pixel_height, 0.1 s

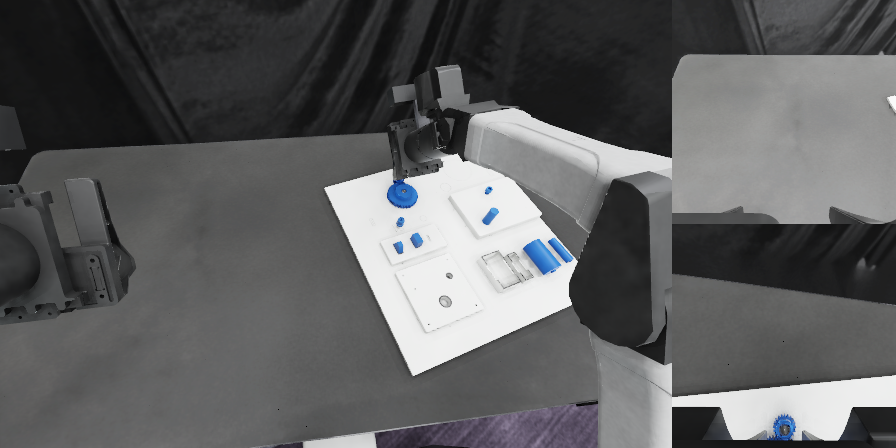R 156 496 444, -17 79 59, 96 0 27, 30. L -233 304 135, -11 68 72, 99 1 15, 74. Camera 536, 3 84 54, 100 -4 0

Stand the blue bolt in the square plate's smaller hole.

R416159086501504500499 L087272232500500500500
